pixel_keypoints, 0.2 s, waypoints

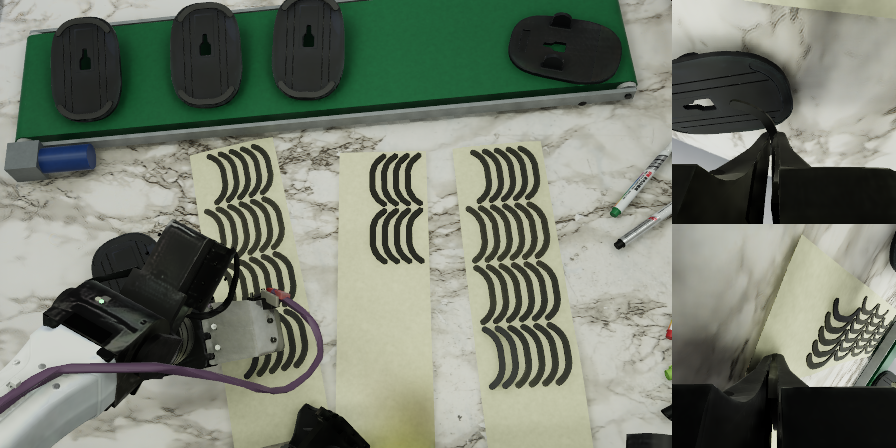R -32 203 830, -52 -5 85, -58 -71 -39, 0. L -203 117 846, -7 8 99, 18 98 -7, 5. Camera 852, -9 -38 -92

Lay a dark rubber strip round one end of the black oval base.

R538847507483811508471793509 L287686511314692509311664510
